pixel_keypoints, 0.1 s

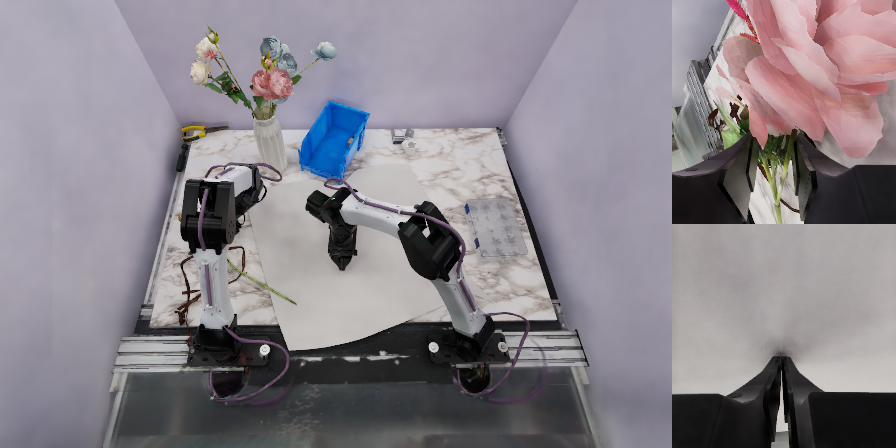R 18 116 1028, 6 54 84, 99 6 -10, 0. L -357 53 1031, -76 53 37, 36 -12 92, 26. Camera 970, 1 -49 -87

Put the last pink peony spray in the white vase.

R505537527506566525513566524 L403491485376523471372524493
